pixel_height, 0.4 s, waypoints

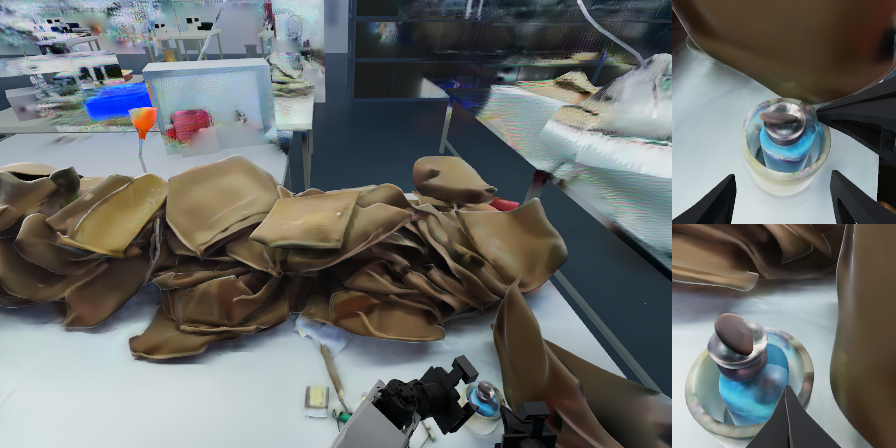R 365 748 355, -4 34 94, 100 0 4, 0. L 272 705 366, 80 50 33, 38 0 -93, 57. Base. Camera 840, 0 58 82, 100 0 0

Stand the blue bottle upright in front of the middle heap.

R504414087498500500500 L467396129500500500500 B500500500
